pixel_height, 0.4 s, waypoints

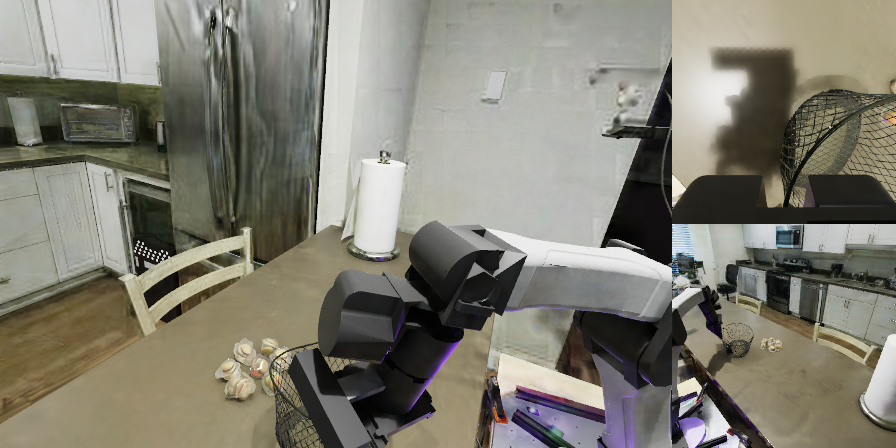R 84 371 313, -27 95 13, -52 -26 82, 3. Camera 499, 2 35 94, 100 -7 0

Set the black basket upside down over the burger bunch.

R382368203480533532497
